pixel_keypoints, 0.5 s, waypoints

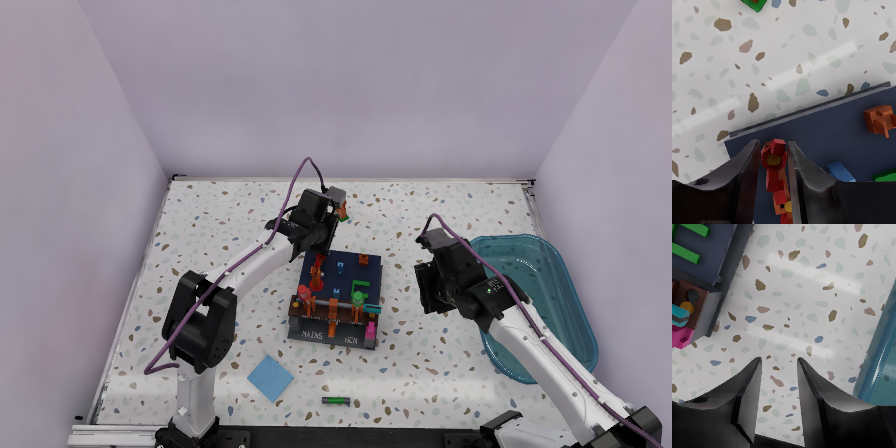R 203 156 881, -17 1 99, 95 -26 16, 29. L -31 46 1047, 29 -5 95, 90 34 -26, 23. Camera 996, -1 -56 -83

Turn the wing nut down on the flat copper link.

R619623500583614499605602500 L470533490496529491477518492
